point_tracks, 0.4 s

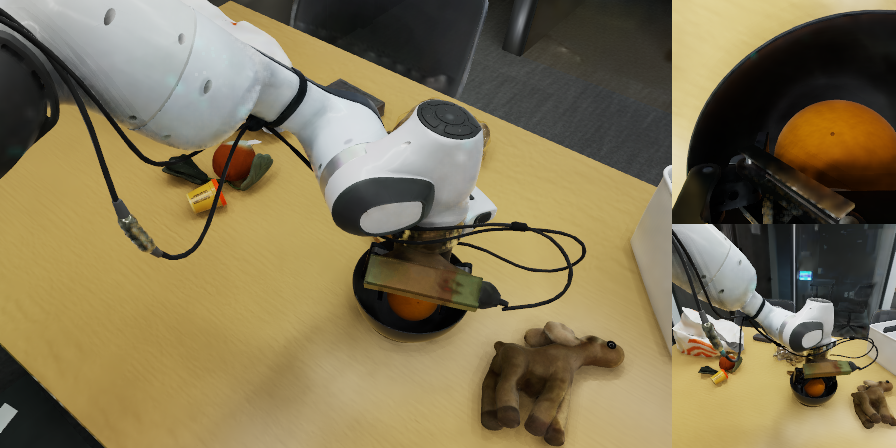R 112 117 850, -2 66 75, -97 -21 16, 88. Camera 735, 1 -66 -75
0: (421.9, 252.4, 0.760)
1: (447.4, 311.4, 0.841)
2: (375.7, 294.7, 0.858)

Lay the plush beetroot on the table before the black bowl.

0: (419.8, 251.6, 0.757)
1: (445.5, 310.3, 0.839)
2: (373.6, 293.8, 0.856)
